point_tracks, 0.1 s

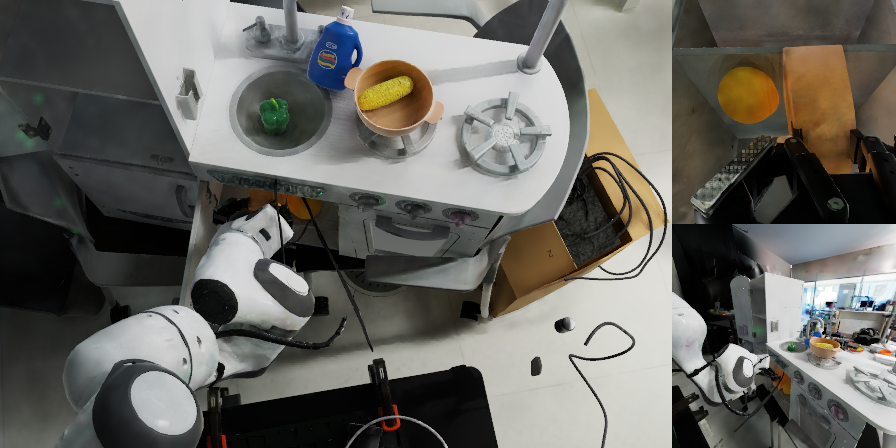R -133 -41 1268, 10 -43 90, -99 -16 4, 39. Camera 1268, 0 -33 -94
0: (248.3, 230.4, 1.161)
1: (278.5, 203.9, 1.267)
2: (246.4, 198.8, 1.269)

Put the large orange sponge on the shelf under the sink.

0: (249.7, 225.8, 1.161)
1: (288.6, 200.2, 1.266)
2: (240.7, 192.6, 1.270)
